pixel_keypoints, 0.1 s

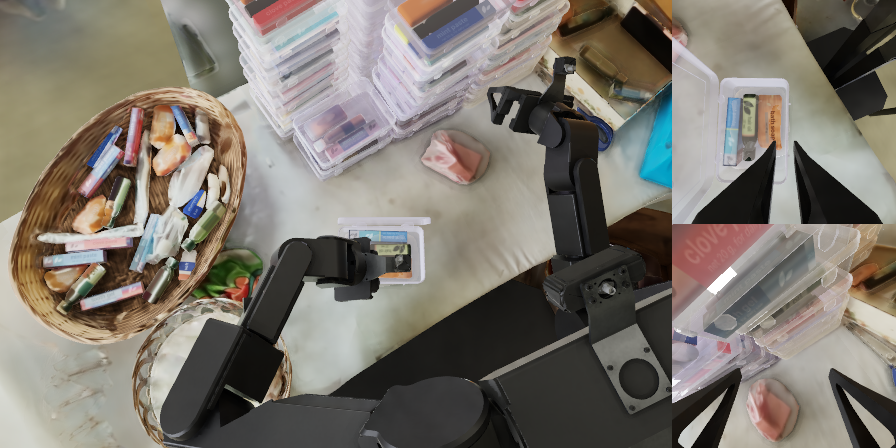R 321 -228 1208, -32 -53 79, 92 4 40, 99. L 66 92 1183, 46 20 87, 2 97 -24, 19. Camera 1243, 0 -26 -97

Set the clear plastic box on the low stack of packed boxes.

R716352500 L510565503541600501540562503
